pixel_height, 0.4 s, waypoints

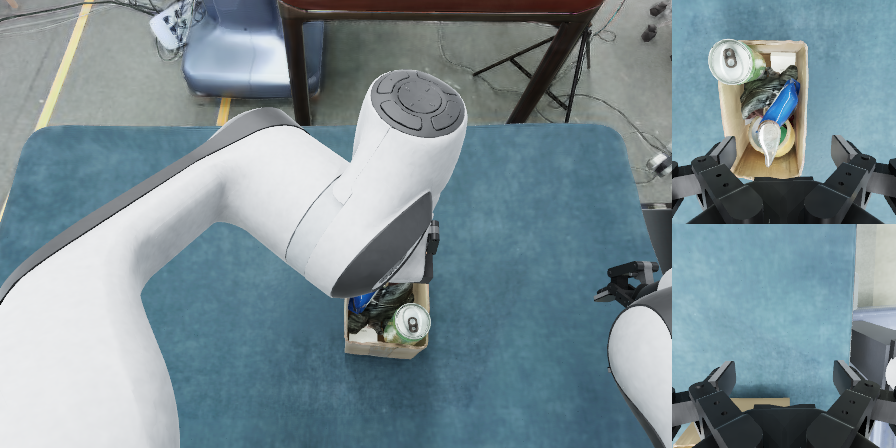R 363 572 88, 1 100 -1, -4 -1 -100, 85. L 60 573 198, 0 100 0, -100 0 6, 85. Camera 863, 0 92 39, 100 0 0

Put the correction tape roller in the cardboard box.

done
